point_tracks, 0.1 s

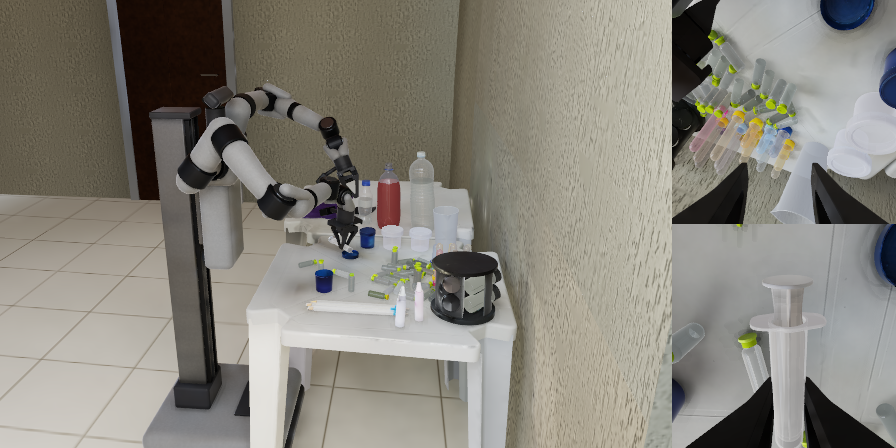R 24 70 1963, -6 91 42, 75 -23 62, 17. L 66 -100 2027, 37 93 3, 1 -3 100, 37. Camera 832, 0 -94 -34
0: (345.8, 211.8, 1.912)
1: (339.1, 246.5, 1.951)
2: (347.4, 243.6, 1.974)
10: (342.4, 161.8, 2.024)
11: (355.2, 194.8, 2.055)
12: (355.5, 194.5, 1.999)

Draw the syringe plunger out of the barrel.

0: (348.5, 210.3, 1.874)
1: (341.6, 244.2, 1.922)
2: (349.1, 241.9, 1.939)
10: (336.3, 166.1, 2.020)
11: (351.4, 198.5, 2.043)
12: (351.7, 197.0, 1.987)
